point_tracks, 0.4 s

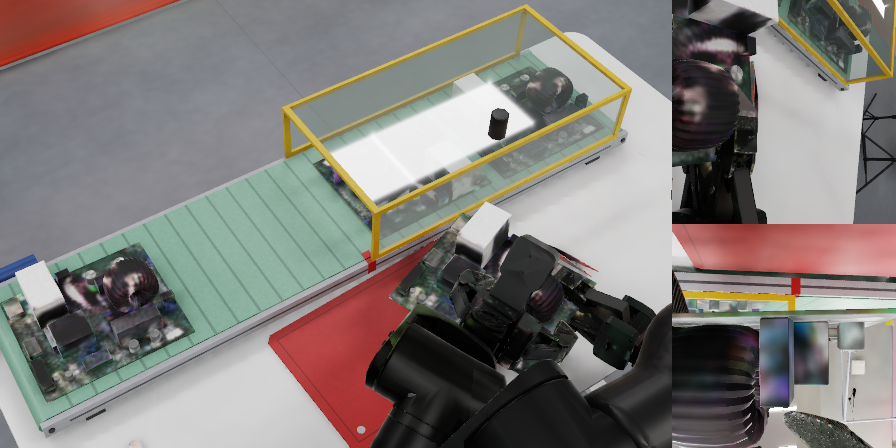R 262 73 1289, -77 -48 42, 0 -65 -76, 24. L 246 98 1219, 43 -16 89, 81 51 -30, 93. Camera 1128, 0 -65 -76
0: (609.8, 324.9, 1.239)
1: (528.1, 288.1, 1.306)
2: (533.0, 268.3, 1.273)
10: (502.8, 324.6, 1.113)
11: (567.9, 324.8, 1.202)
12: (490.9, 277.5, 1.237)

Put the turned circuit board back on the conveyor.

0: (609.8, 324.8, 1.240)
1: (529.4, 282.6, 1.297)
2: (531.6, 273.6, 1.282)
10: (507.1, 319.3, 1.135)
11: (570.4, 319.8, 1.225)
12: (494.8, 273.5, 1.259)
